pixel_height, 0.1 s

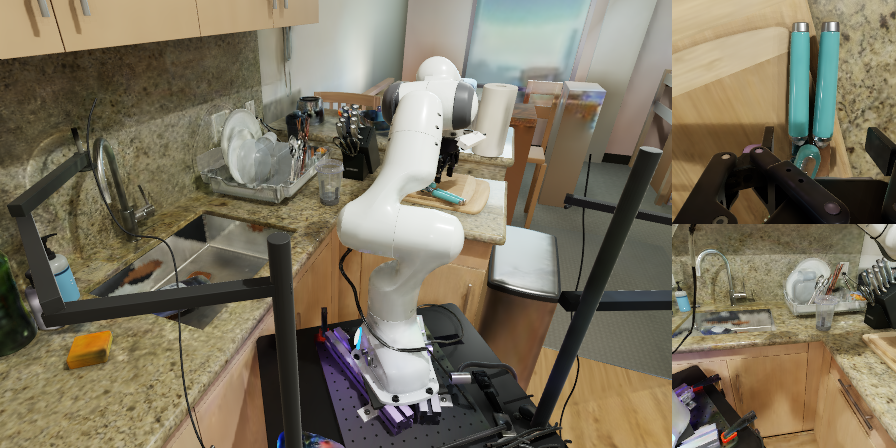R 403 580 1391, 1 100 0, -69 0 -72, 79. Camera 845, 0 49 87, 100 -1 0

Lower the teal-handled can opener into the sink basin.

R442182253500500500501
